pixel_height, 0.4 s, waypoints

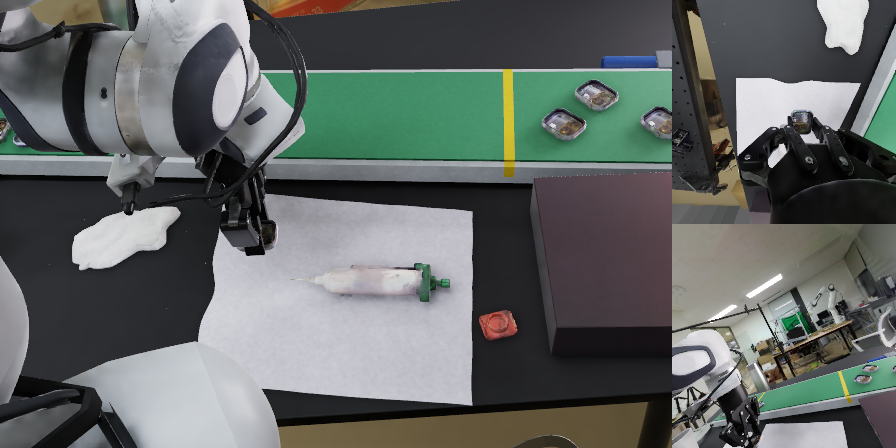R -160 670 562, 1 100 -2, 2 2 100, 39. Camera 748, -8 76 64, 99 11 0

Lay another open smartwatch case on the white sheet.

R264280068503512501461
